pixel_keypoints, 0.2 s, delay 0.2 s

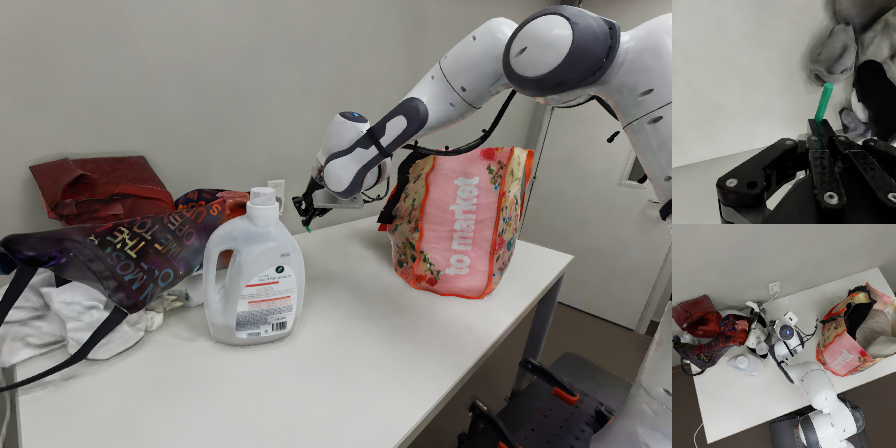R -87 -8 951, -37 68 63, -87 -1 -50, 7. Camera 440, 7 -95 -32

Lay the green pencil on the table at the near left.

R526497293510554297504557295
